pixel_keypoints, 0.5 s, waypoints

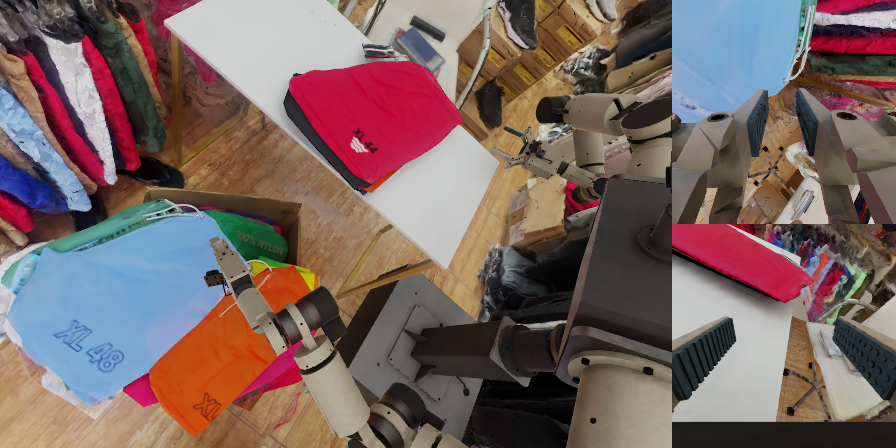R 485 -257 1034, -85 -49 20, 52 -84 15, 76. L -264 52 773, -53 -40 75, -14 -83 -55, 23. Camera 914, 38 -32 -87

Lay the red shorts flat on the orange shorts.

L443476496434425508428454501
